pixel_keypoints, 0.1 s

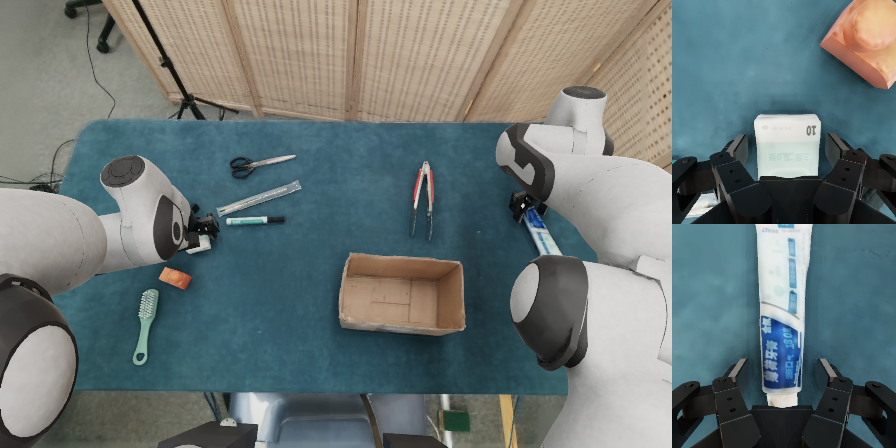R 486 -27 905, 11 65 75, -95 29 -12, 60. L -340 37 881, 0 38 93, -96 25 -10, 69. Camera 852, 0 -37 -93

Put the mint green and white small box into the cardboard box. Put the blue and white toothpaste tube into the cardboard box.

R709430500706478499680490501 L341495500344529500378516500
